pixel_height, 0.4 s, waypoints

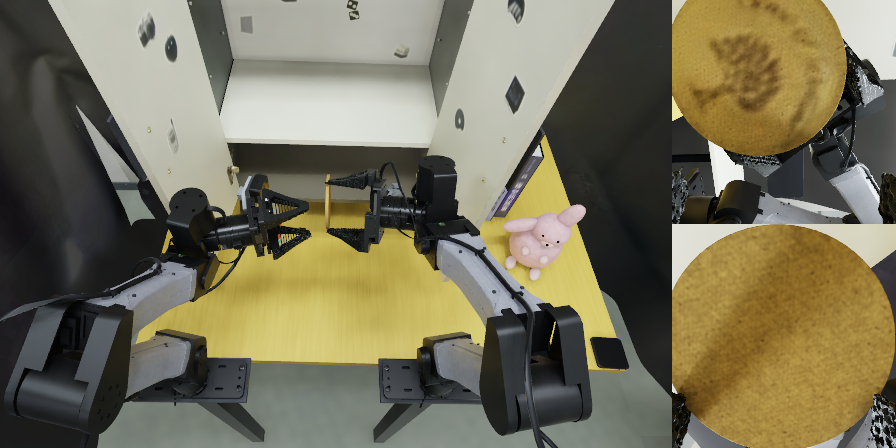R 10 606 427, -96 18 22, 1 79 -61, 89. L -44 610 399, 98 0 20, 1 -100 -5, 94. Camera 1033, 2 84 54, 100 -2 0

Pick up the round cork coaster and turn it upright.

R336198454514498504496 L303217429504497500500
